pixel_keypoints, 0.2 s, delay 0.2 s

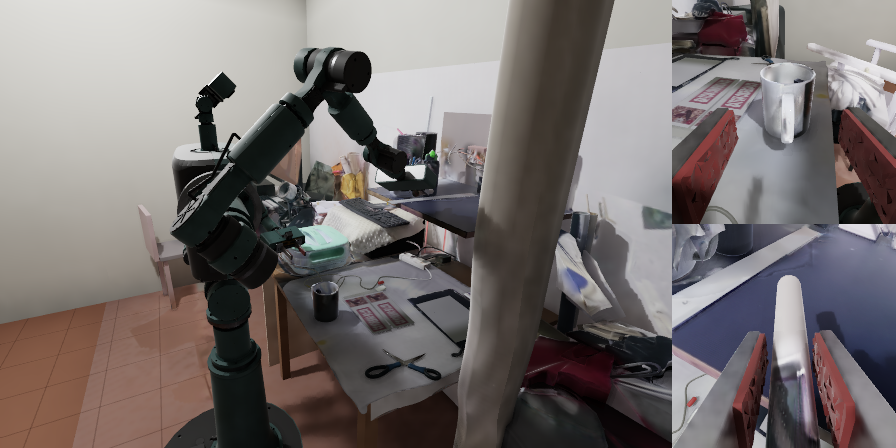R 260 -99 1055, 61 27 74, 77 2 -64, 19. L -140 108 1245, 57 47 -67, -81 20 -56, 46. Camera 680, 0 -94 -34

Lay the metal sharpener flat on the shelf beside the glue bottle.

R591444537604459527610461539 L446520500454547502468542498
